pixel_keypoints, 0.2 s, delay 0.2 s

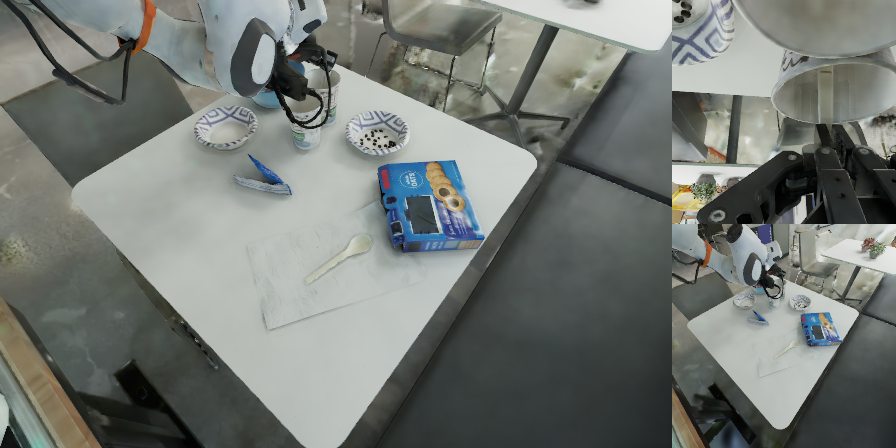R -22 -356 758, 42 -7 91, -82 -46 34, 8. Camera 558, -1 -57 -82

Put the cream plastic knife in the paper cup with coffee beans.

R462230500500269493480258506
